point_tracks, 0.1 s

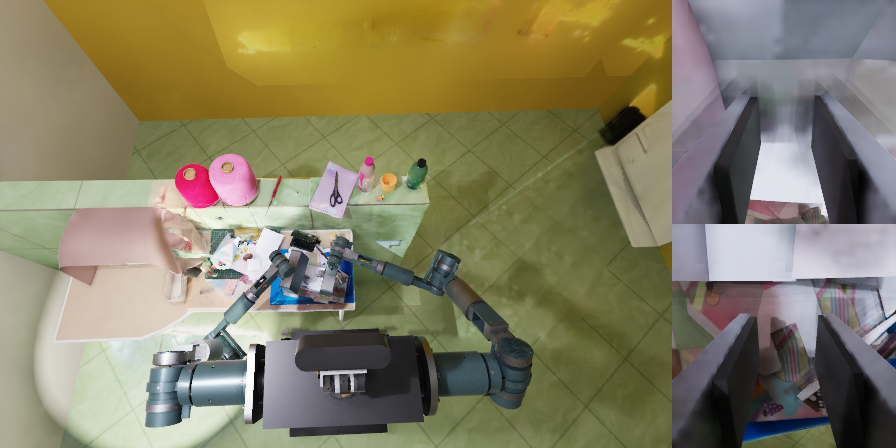R -31 225 1335, -9 36 93, 24 -90 38, 24. L -127 233 1371, 27 43 86, 27 -89 37, 22. Camera 1379, 0 -39 -92
0: (330.6, 273.3, 1.224)
1: (327.0, 285.4, 1.327)
2: (329.7, 274.9, 1.344)
10: (293.9, 271.5, 1.268)
11: (306.5, 275.8, 1.379)
12: (303.4, 285.4, 1.364)

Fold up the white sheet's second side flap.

0: (326.1, 272.8, 1.246)
1: (326.7, 282.7, 1.353)
2: (328.0, 278.0, 1.360)
10: (293.9, 271.5, 1.268)
11: (306.5, 275.9, 1.379)
12: (303.5, 285.3, 1.364)
